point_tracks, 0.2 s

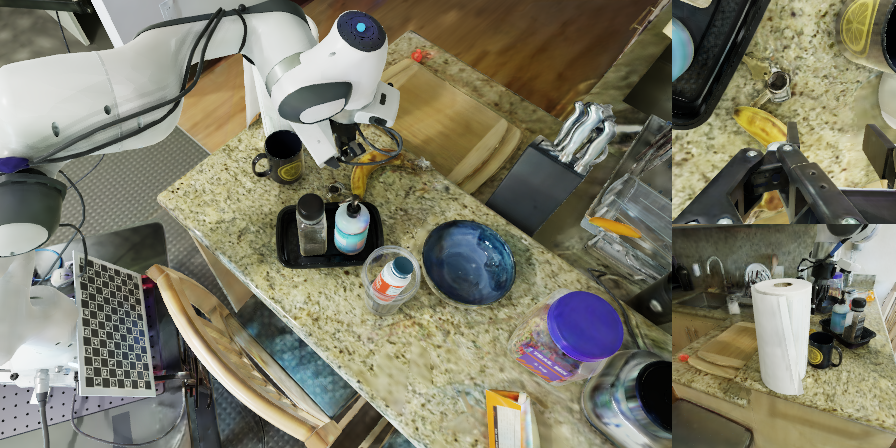R -2 -157 924, -12 30 95, -54 -82 19, 50. Camera 887, 2 -46 -89
0: (343.1, 116.6, 0.810)
1: (344.3, 160.8, 0.917)
2: (326.1, 134.0, 0.930)

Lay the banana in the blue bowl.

0: (370.8, 118.8, 0.831)
1: (369.1, 158.7, 0.942)
2: (347.5, 134.2, 0.949)
